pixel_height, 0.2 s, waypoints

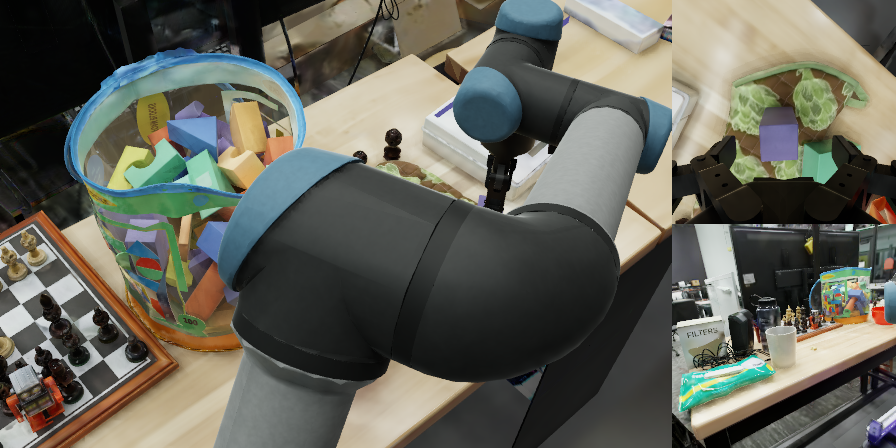R 230 779 711, 0 100 -9, -25 -8 -96, 85. Camera 892, 0 76 65, 100 0 0

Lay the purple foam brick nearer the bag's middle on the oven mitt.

R496187138501500499500
